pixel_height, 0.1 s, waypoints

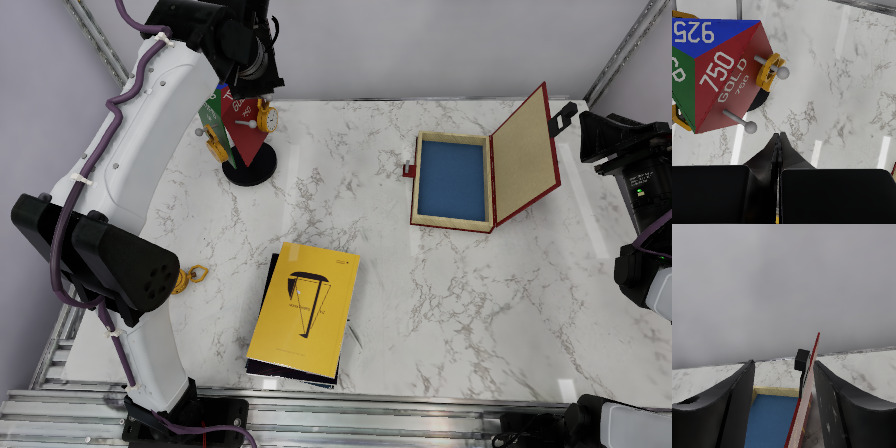R 372 421 402, -8 -27 96, 94 29 16, 47. L -147 432 503, -10 70 71, 99 -3 17, 0. Camera 704, -4 87 48, 100 5 0

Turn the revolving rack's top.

R605117283500500500499 L257095243499490503500
